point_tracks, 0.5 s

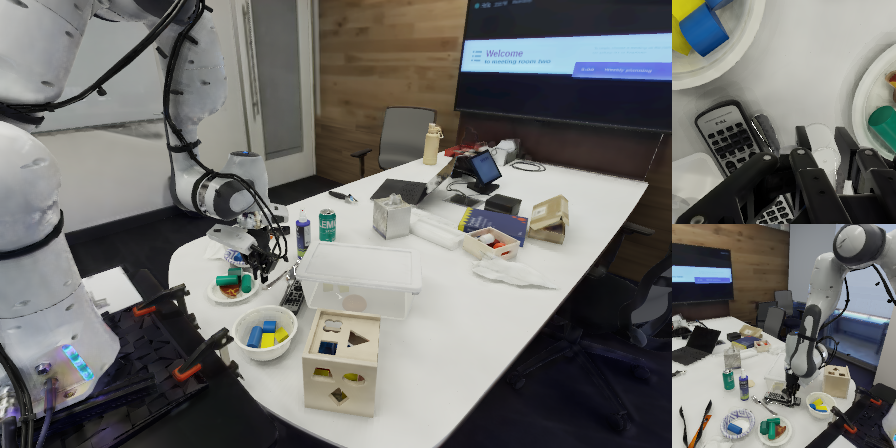R -207 145 936, 0 90 44, -83 -25 50, 25. Camera 638, 0 -90 -44
0: (256.1, 238.6, 0.883)
1: (266.6, 279.6, 0.925)
2: (254.9, 274.3, 0.948)

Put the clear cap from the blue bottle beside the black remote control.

0: (254.8, 259.3, 0.888)
1: (262.1, 297.6, 0.936)
2: (256.8, 295.1, 0.946)
